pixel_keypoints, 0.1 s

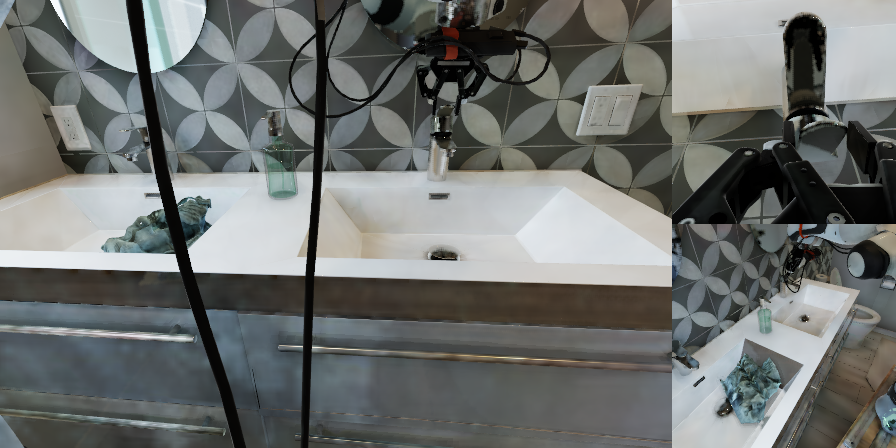R 239 -250 714, 9 69 72, -98 -6 19, 44. Camera 272, -4 -90 -44

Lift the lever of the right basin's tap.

R602245503609334499582330510
